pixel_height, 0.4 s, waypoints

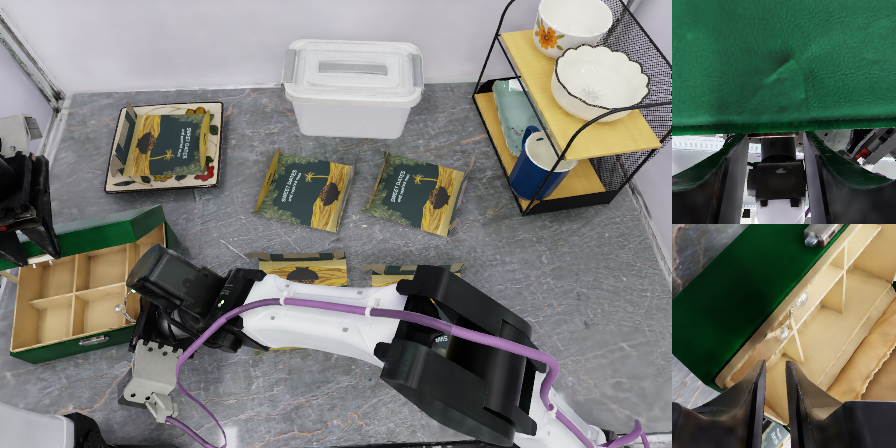R -276 632 221, -74 67 5, -67 -74 7, 15. L -373 497 245, 1 100 1, 97 -1 24, 34. Camera 707, 0 87 49, 100 1 0

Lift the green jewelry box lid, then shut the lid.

R172282134494501515501 L036249210500500500466
